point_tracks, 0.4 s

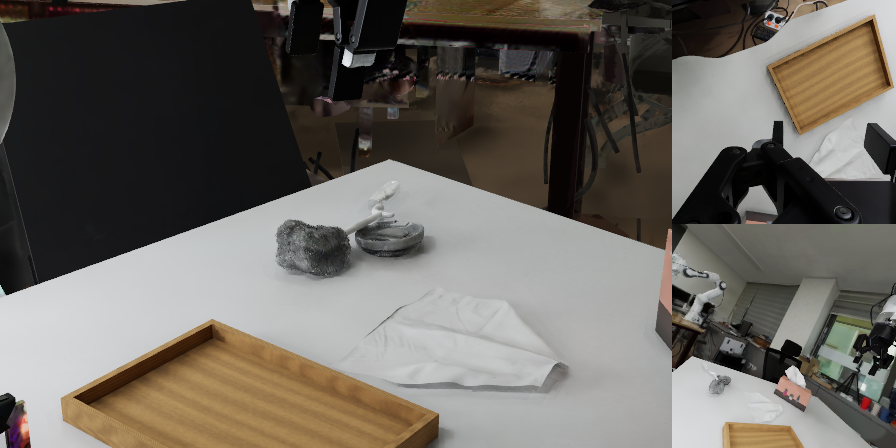R -9 -104 741, -14 85 50, -42 -51 75, 67. Camera 578, 0 -92 -40
0: (349.2, -114.1, 0.681)
1: (351.3, 95.1, 0.709)
2: (296.9, 41.5, 0.774)

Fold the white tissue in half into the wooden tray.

0: (358.9, -35.5, 0.743)
1: (349.9, 146.0, 0.778)
2: (326.6, 109.2, 0.827)
